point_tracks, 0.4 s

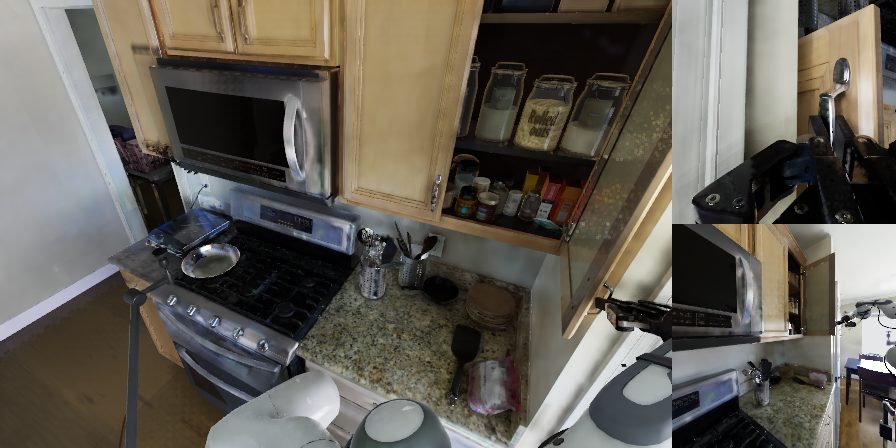R 516 152 610, -14 -7 99, -99 8 -13, 12. Camera 1057, 0 -84 -54
0: (682.8, 328.6, 0.492)
1: (614.2, 302.7, 0.612)
2: (599.4, 304.7, 0.608)

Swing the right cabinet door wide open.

0: (678.4, 326.4, 0.498)
1: (609.0, 301.6, 0.618)
2: (598.7, 302.9, 0.615)
